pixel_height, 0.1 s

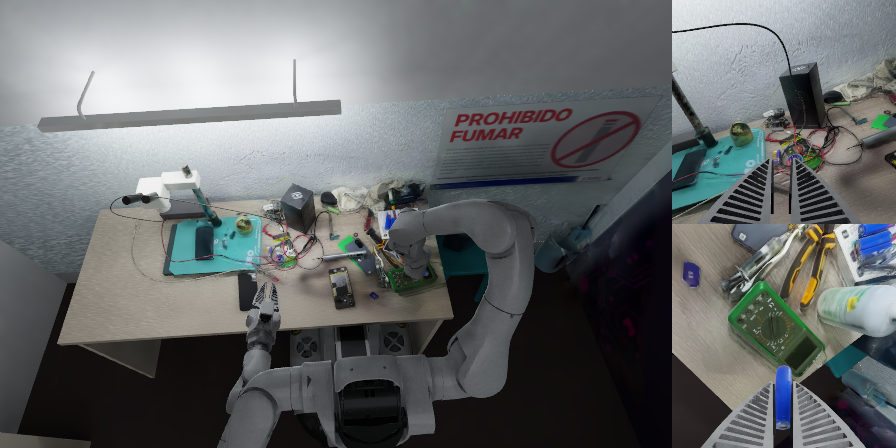R 262 1210 563, 29 94 17, 45 -30 84, 16. L -251 1183 502, -4 37 93, 96 28 -7, 17. Camera 1367, -2 85 53, 100 2 0

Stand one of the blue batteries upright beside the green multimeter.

R422275145494495496492 L269287184500500500501
